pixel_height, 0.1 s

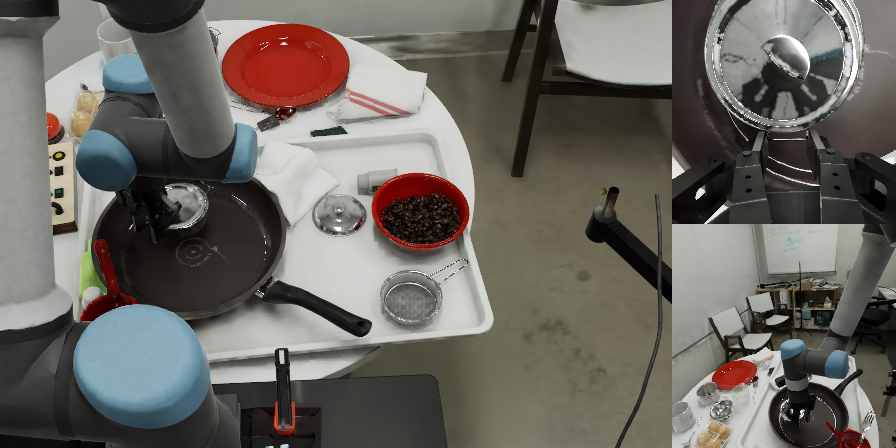R -298 1002 812, -8 99 -11, 81 0 -58, 30. Camera 1084, 0 77 63, 100 0 0

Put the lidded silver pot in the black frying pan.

R150229075500500500470
